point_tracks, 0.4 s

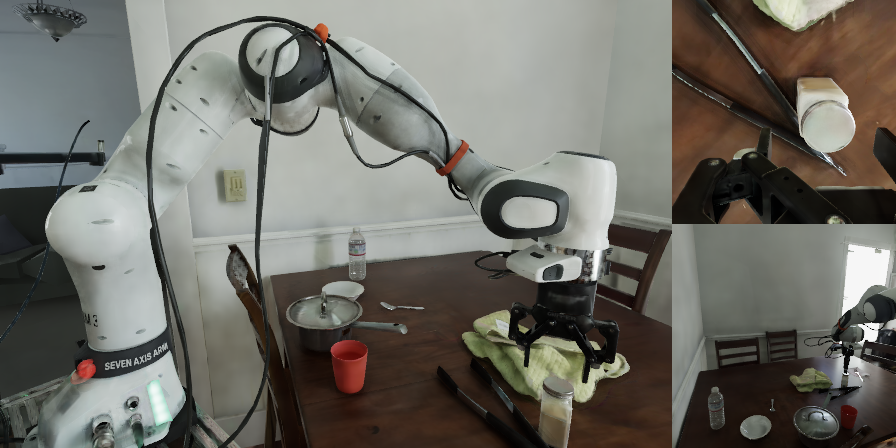R 355 238 589, 1 97 23, 85 11 -51, 78. Camera 498, -3 -98 -22
0: (563.8, 302.3, 0.561)
1: (520.7, 361.6, 0.614)
2: (590.7, 380.5, 0.564)

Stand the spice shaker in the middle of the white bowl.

0: (565.0, 324.5, 0.569)
1: (522.8, 382.1, 0.620)
2: (592.9, 401.6, 0.570)
